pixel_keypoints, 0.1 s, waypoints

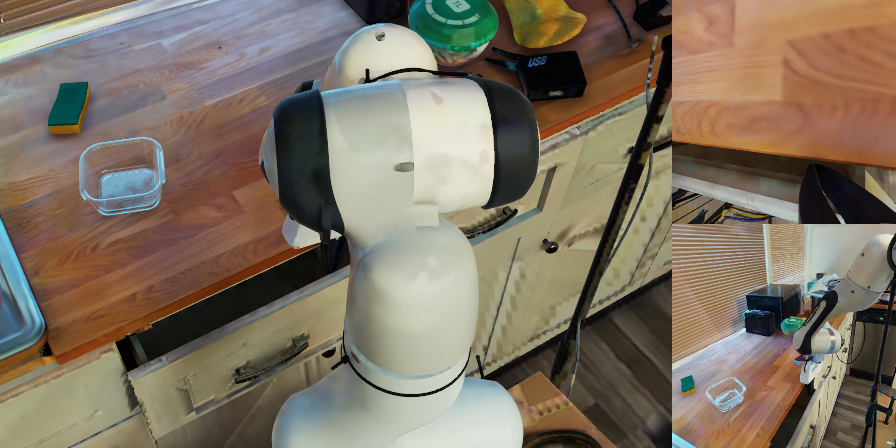R -8 64 1300, -22 72 66, 83 -22 52, 0. Camera 1212, 0 -61 -79

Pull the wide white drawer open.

R524493484498577487511571488
